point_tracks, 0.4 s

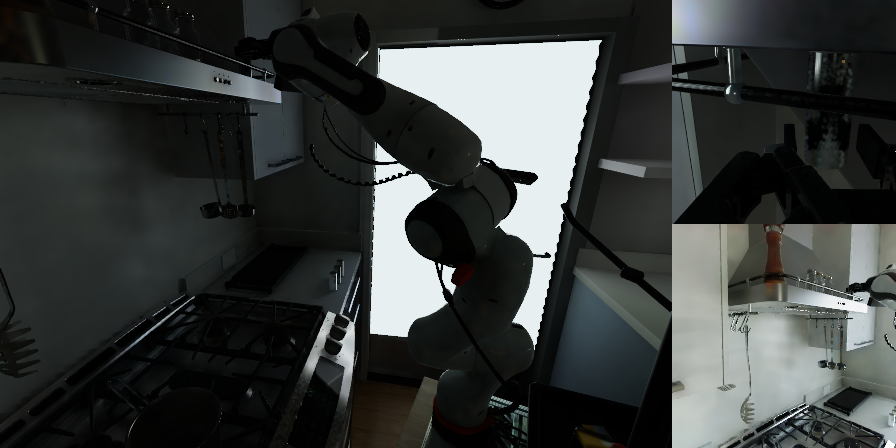R -228 -434 828, -82 -16 54, -57 24 -79, 49. Camera 694, 0 -96 -30
0: (280.8, 47.1, 0.763)
1: (256.5, 55.5, 0.855)
2: (235.2, 50.9, 0.800)

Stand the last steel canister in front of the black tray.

0: (278.3, 47.0, 0.767)
1: (247.8, 53.9, 0.841)
2: (240.2, 52.3, 0.822)
